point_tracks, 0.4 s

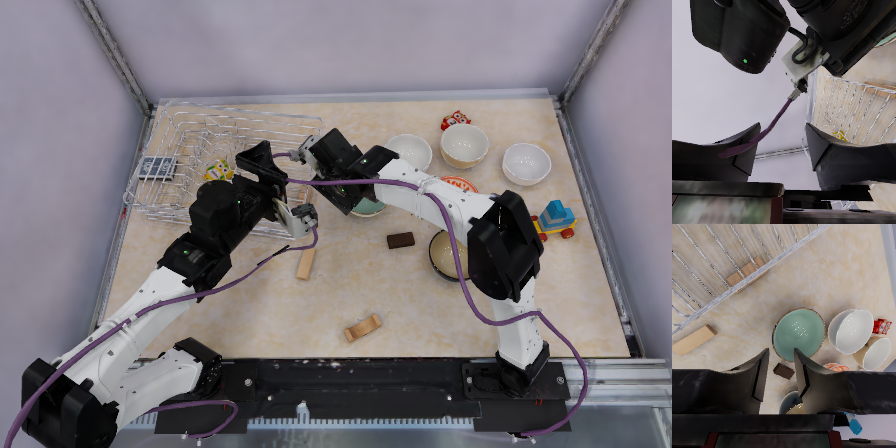R 27 -64 991, -17 -5 98, 64 -77 7, 38. L -123 -111 833, 50 -66 56, 1 66 76, 69. Camera 957, -3 -48 -88
0: (361.1, 193.5, 0.873)
1: (340.1, 204.7, 0.989)
2: (357.0, 184.4, 0.994)
10: (227.6, 204.9, 0.766)
11: (271.8, 181.0, 0.867)
12: (266.0, 144.4, 0.800)

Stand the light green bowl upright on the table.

0: (364.2, 183.4, 0.830)
1: (341.4, 195.9, 0.945)
2: (359.4, 174.3, 0.949)
10: (227.6, 204.9, 0.766)
11: (271.9, 181.2, 0.867)
12: (266.0, 144.3, 0.800)
